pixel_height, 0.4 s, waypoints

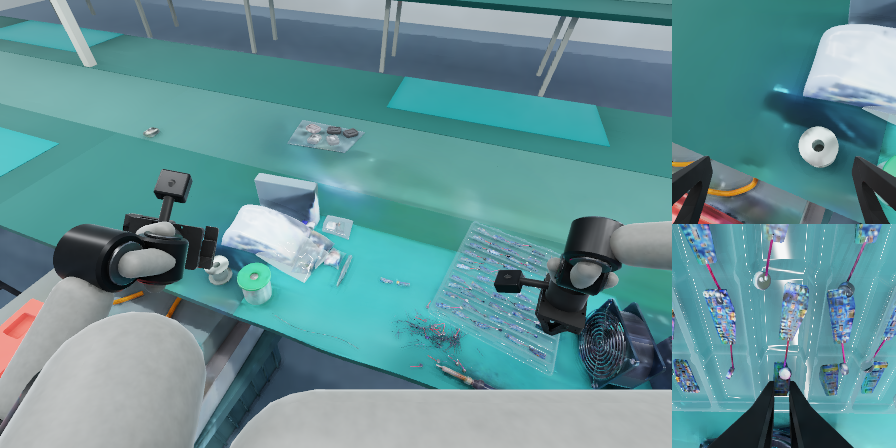R 407 584 299, 14 98 -10, 54 1 84, 9. L -267 433 390, -14 66 73, 97 23 -2, 89. Base. Camera 599, 0 71 70, 100 0 0

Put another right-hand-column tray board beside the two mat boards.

R551328015500500500495 L183238166500500500500 B500500500
